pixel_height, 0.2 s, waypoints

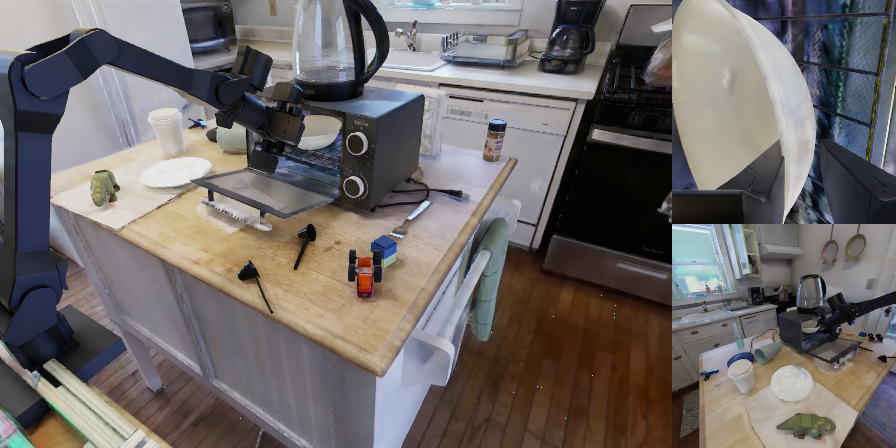R -100 298 803, 47 61 64, -36 79 -49, 14. Camera 419, -1 55 84, 100 2 0

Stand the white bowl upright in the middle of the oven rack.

R294139124498500501510
